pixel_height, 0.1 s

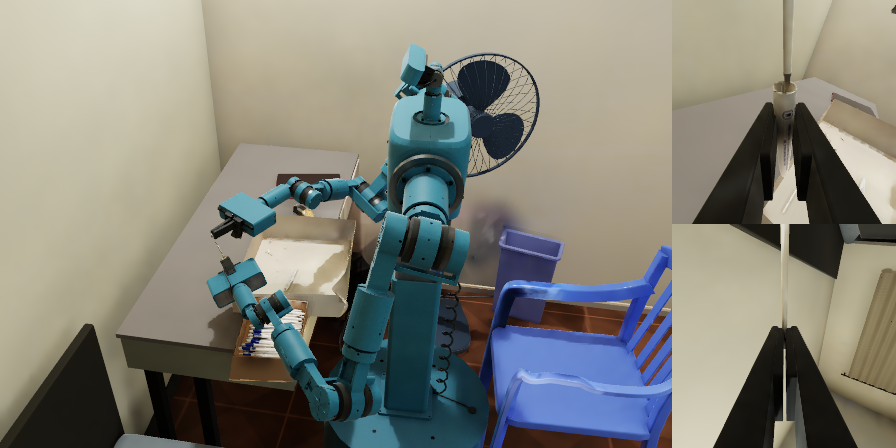R -319 993 1409, -65 3 -76, 76 5 -65, 1. L -306 1113 1432, -37 14 92, 88 -27 39, 9. Camera 1290, 0 56 83, 100 0 0

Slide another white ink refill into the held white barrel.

R218236284501500500499 L227263177500500500491
